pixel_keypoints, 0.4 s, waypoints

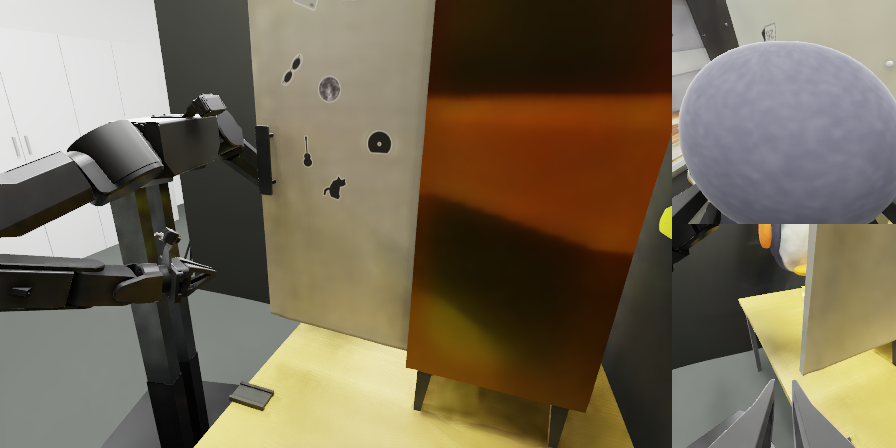R -277 107 799, 72 -4 69, 67 28 -69, 13. L -39 -106 937, 36 33 -87, -92 29 -27, 85. Base. Camera 653, 0 -94 -34

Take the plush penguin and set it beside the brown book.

R318586492375570489379576497 L476415488480432492503423482 B500500500
